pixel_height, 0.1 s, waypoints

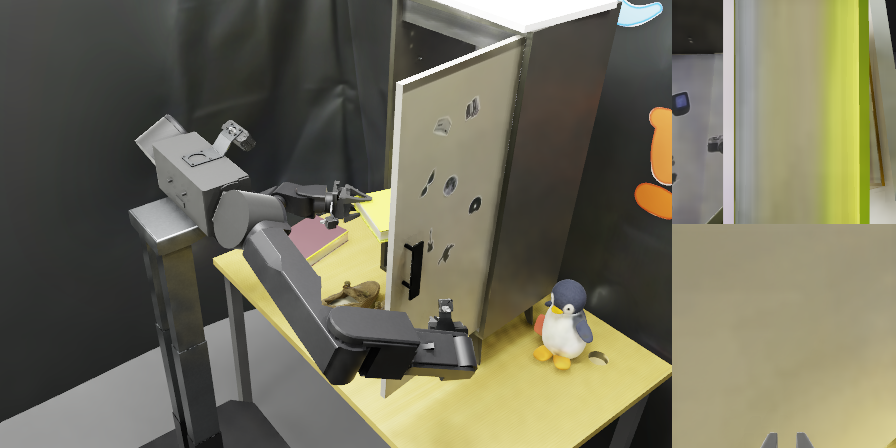R 216 1033 1129, -10 20 97, 99 0 11, 7. L 83 972 1510, 100 0 -9, 0 100 2, 35. Camera 1394, 0 56 83, 100 0 0

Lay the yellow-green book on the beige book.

R434321361499501500499 L382204425498503499465
